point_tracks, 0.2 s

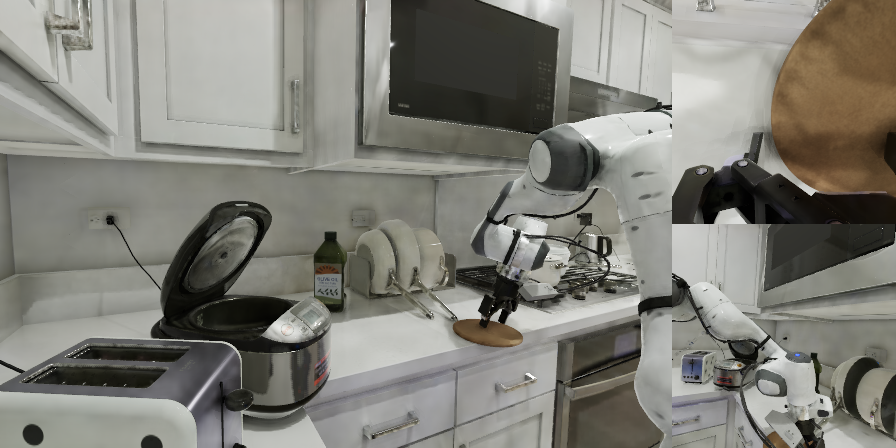R 481 310 1002, -19 94 27, -87 -4 -50, 86. Camera 392, 1 -100 -8
0: (505.1, 290.2, 0.970)
1: (502.6, 322.9, 1.028)
2: (481.0, 326.9, 0.976)

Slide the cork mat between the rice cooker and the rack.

0: (497.7, 298.5, 0.928)
1: (501.3, 333.6, 0.977)
2: (472.5, 336.1, 0.944)
